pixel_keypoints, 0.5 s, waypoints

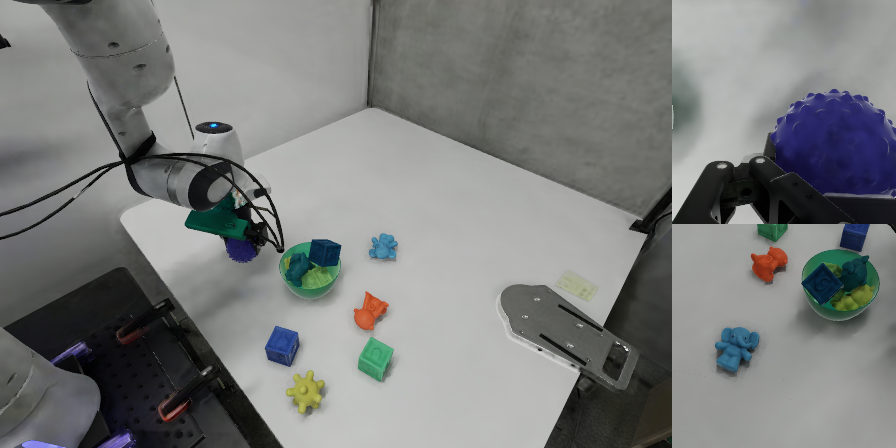R -240 64 864, -3 73 69, -96 -21 18, 79. Camera 706, 1 -73 -68

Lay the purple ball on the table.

R400485503420541505399534498
